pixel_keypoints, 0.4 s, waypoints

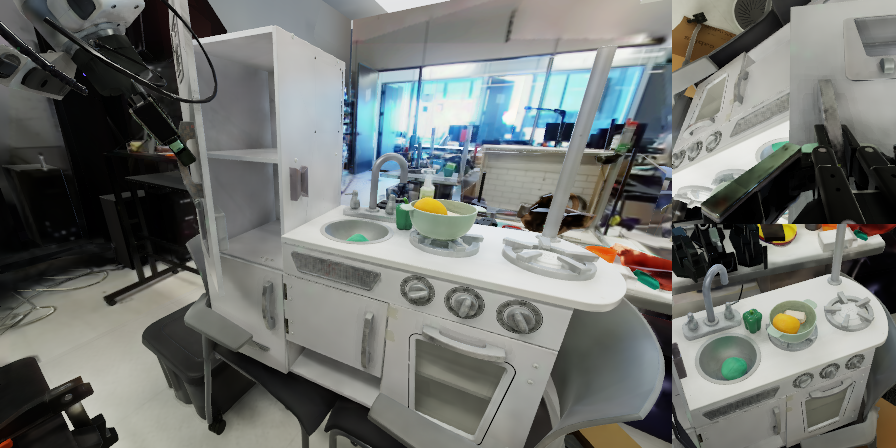R -245 -109 435, 43 77 48, -45 -28 85, 14. Camera 209, 2 -95 -32

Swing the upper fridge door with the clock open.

R208287525262399476273397456
